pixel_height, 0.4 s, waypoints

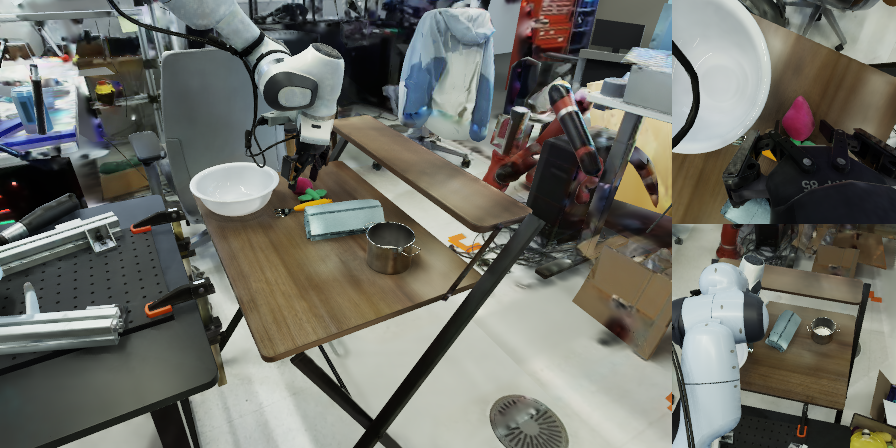R -86 487 972, -21 96 17, 66 1 75, 72. Camera 520, 0 53 85, 100 0 0

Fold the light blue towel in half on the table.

R304172069499496498501
